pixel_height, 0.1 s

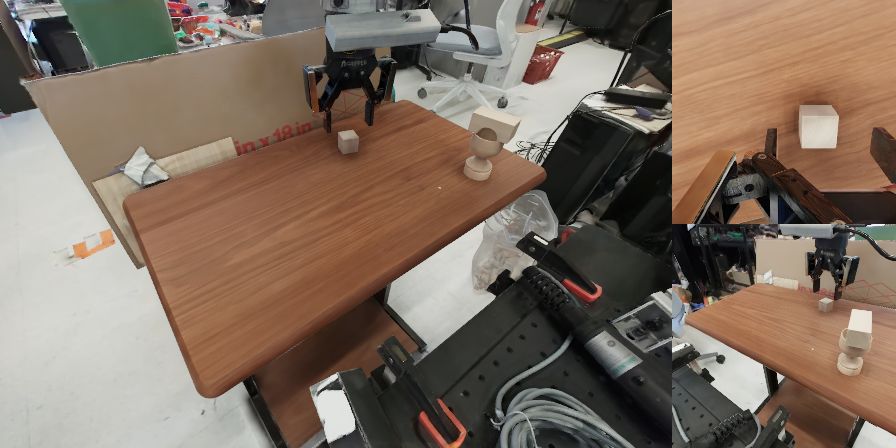R 24 271 512, 0 100 -1, -94 0 -33, 71. Camera 321, 1 70 71, 100 -1 0

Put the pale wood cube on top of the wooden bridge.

R349125049500500500501
